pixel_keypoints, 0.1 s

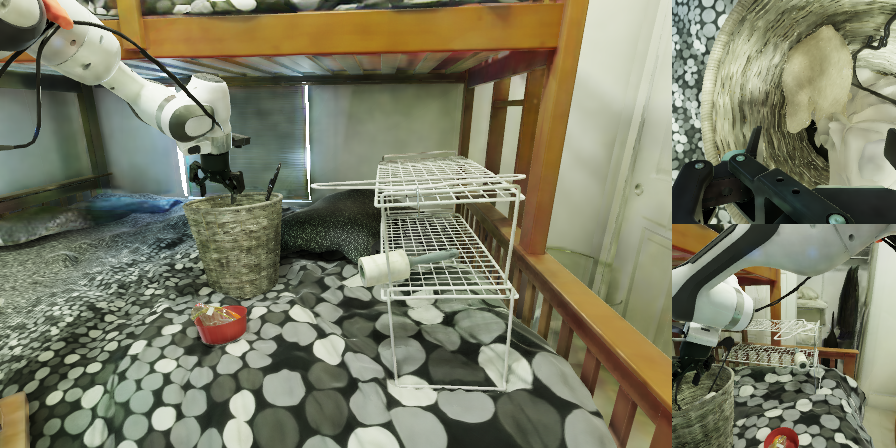R -337 -71 1045, -13 77 63, 97 24 -8, 88. Camera 505, 0 -95 -30

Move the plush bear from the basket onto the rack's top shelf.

R384414523371459526402472524
